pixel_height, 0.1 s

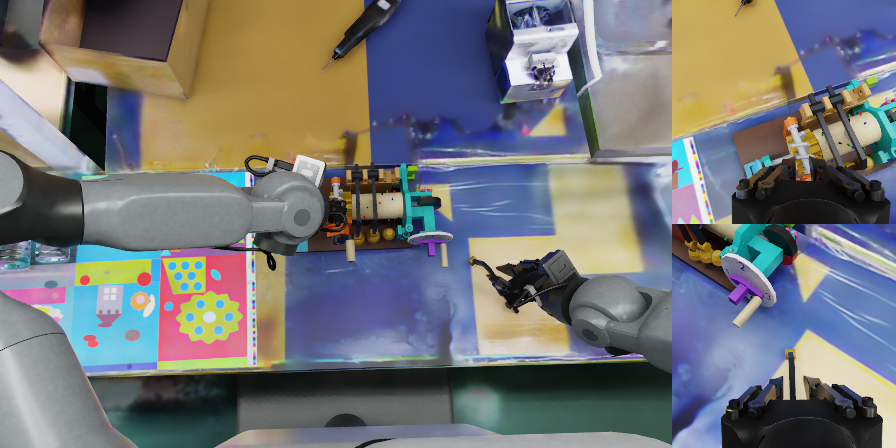R 299 1080 199, -27 90 33, 78 0 62, 25. L -10 983 307, 19 92 35, 95 -7 -32, 17. Camera 1135, 0 96 26, 100 0 0

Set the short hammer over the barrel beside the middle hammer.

R492273046500499500501 L315203150503509499501
